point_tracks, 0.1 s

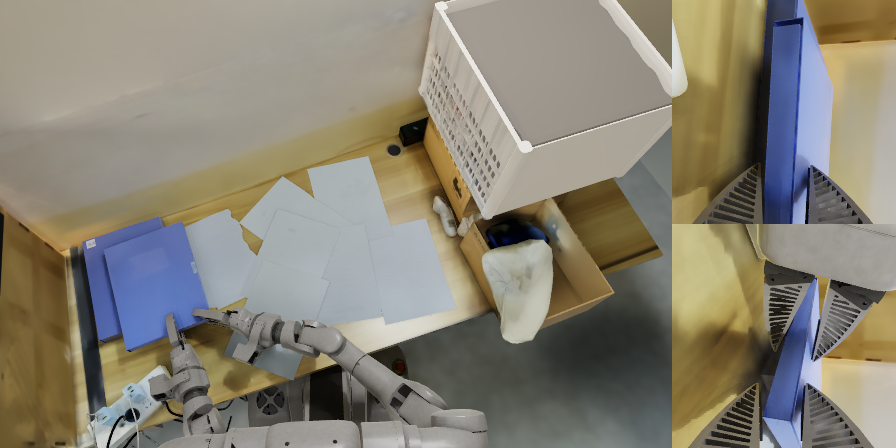R -371 255 1411, -91 -11 39, -29 -48 -83, 40. L -448 275 1403, -42 -60 68, -17 -68 -71, 42. Camera 1428, -2 -43 -90
0: (238.6, 323.9, 1.364)
1: (207.7, 319.4, 1.435)
2: (196.7, 312.3, 1.386)
10: (183.2, 357.7, 1.321)
11: (169.3, 317.6, 1.381)
12: (178.2, 329.7, 1.425)

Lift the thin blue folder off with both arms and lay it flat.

0: (239.7, 323.3, 1.354)
1: (206.1, 317.9, 1.417)
2: (197.3, 311.3, 1.373)
10: (182.7, 357.8, 1.310)
11: (168.4, 317.1, 1.366)
12: (176.1, 327.1, 1.407)
